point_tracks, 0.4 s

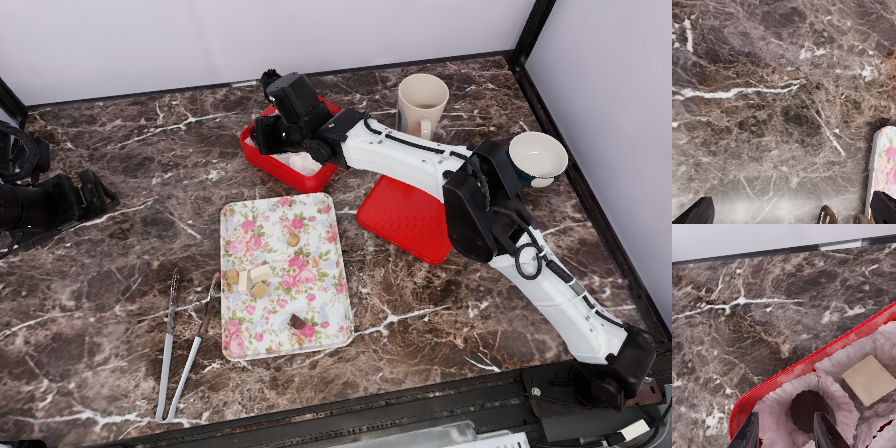R -145 -178 843, -62 -18 76, 78 -22 58, 34. L -388 -17 665, 13 2 99, 91 -40 -11, 95. Camera 716, 0 -48 -88
0: (295.5, 134.5, 0.751)
1: (249.6, 134.3, 0.827)
2: (274.1, 131.7, 0.858)
10: (18.3, 208.8, 0.546)
11: (117.1, 197.7, 0.659)
12: (54.1, 227.6, 0.672)

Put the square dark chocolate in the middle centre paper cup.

0: (300.7, 116.1, 0.695)
1: (249.0, 115.1, 0.767)
2: (274.6, 112.5, 0.799)
10: (18.3, 208.7, 0.546)
11: (117.1, 197.5, 0.659)
12: (54.1, 227.4, 0.672)
